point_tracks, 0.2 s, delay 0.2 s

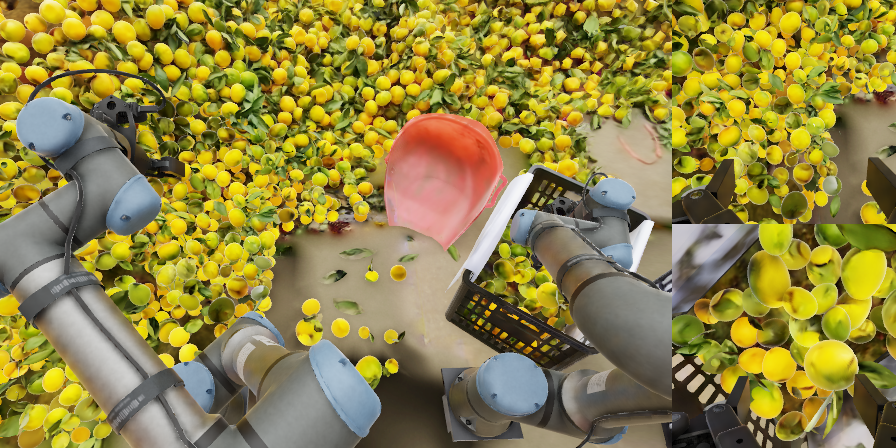R 572 107 1079, 0 55 83, 98 -18 12, 71. L -362 -95 816, 1 9 100, 100 -4 0, 87. Camera 1239, 0 -55 -84
0: (570.7, 241.0, 0.979)
1: (533.6, 267.4, 1.074)
2: (564.6, 260.8, 1.084)
10: (126.3, 162.7, 0.696)
11: (183.8, 176.0, 0.815)
12: (131.1, 178.0, 0.816)

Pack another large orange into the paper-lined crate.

0: (548.1, 215.5, 0.940)
1: (511.7, 245.0, 1.036)
2: (543.9, 238.4, 1.046)
